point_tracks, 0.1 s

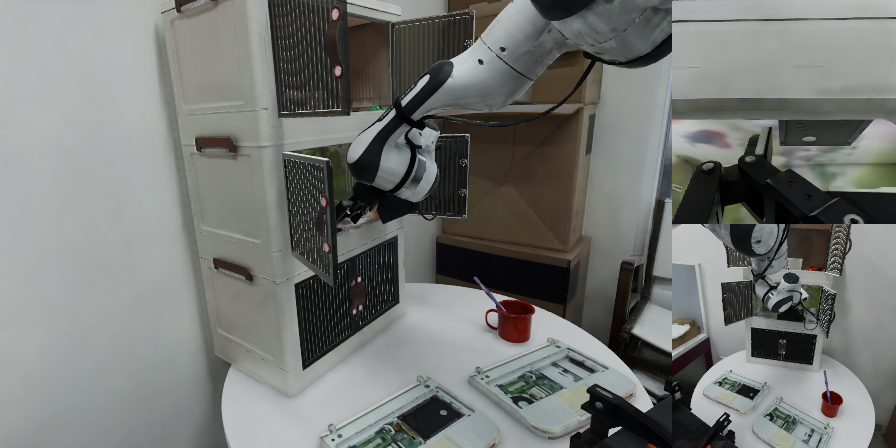R 12 3 1019, -48 61 64, -66 23 -71, 87. Camera 580, -6 -96 -26
0: (365.8, 194.1, 0.942)
1: (354.2, 220.5, 1.057)
2: (326.3, 230.2, 0.981)

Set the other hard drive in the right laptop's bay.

0: (359.0, 197.8, 0.960)
1: (349.5, 224.2, 1.074)
2: (321.7, 234.6, 0.998)
